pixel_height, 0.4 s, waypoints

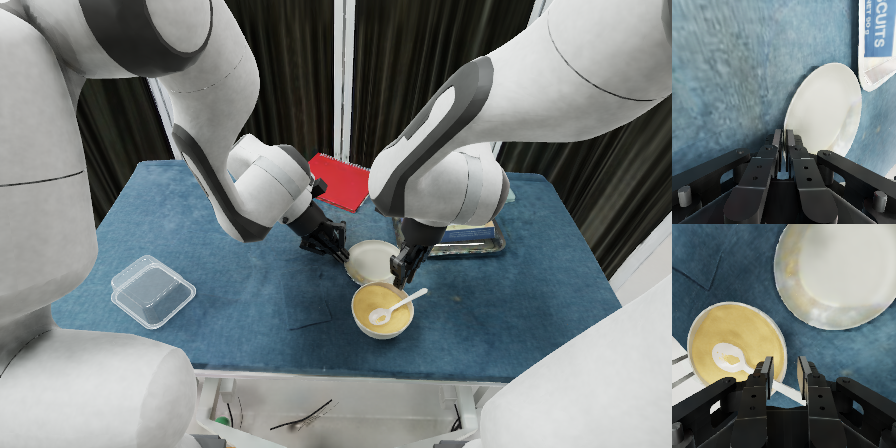R 147 599 457, -14 98 -15, 67 21 71, 23. L 28 663 565, 63 77 -13, 76 -64 -14, 4. Camera 686, 2 71 71, 100 -2 0

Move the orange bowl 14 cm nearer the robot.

R413278096506448499504 L341255023500500500496
